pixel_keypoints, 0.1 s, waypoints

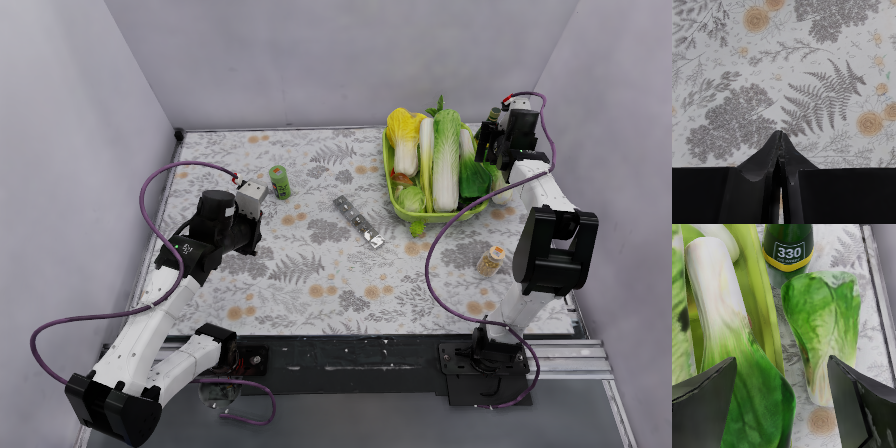R 419 -192 1006, 17 -42 89, 99 11 -14, 64. L -178 25 872, 33 -24 91, 91 34 -24, 0. Camera 943, -3 -52 -85

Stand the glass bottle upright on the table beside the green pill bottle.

R672387502644359493680363495 L392540499
